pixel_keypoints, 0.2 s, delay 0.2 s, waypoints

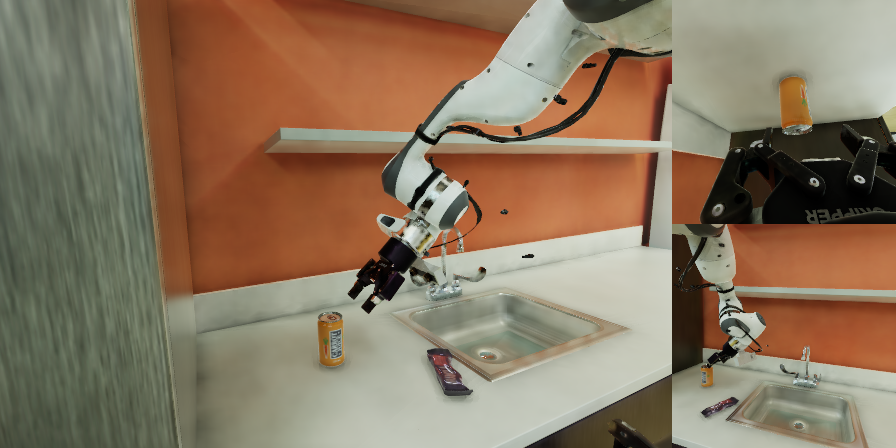R 45 176 717, -65 75 -11, 27 10 -96, 84. Camera 398, -3 -99 -14

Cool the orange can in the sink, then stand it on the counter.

R549560515507608511520631521
